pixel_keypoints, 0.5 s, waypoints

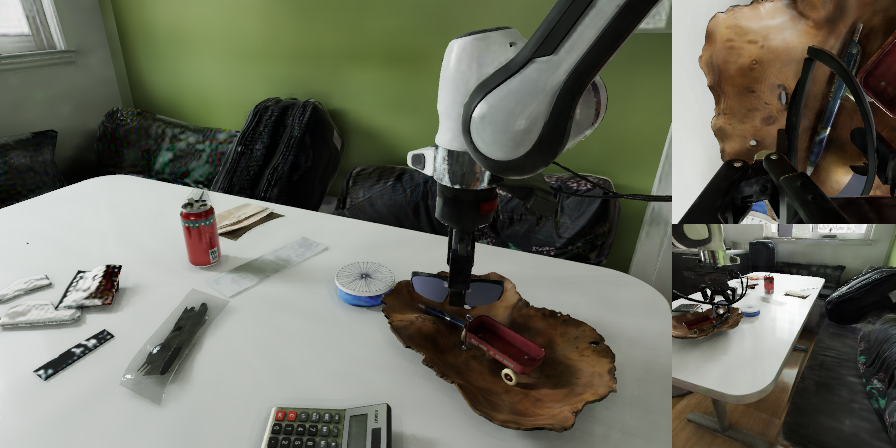R 177 95 644, 4 91 42, -25 42 -87, 59. Camera 439, -3 -91 -42

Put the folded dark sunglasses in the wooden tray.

R621502522614599494613621550
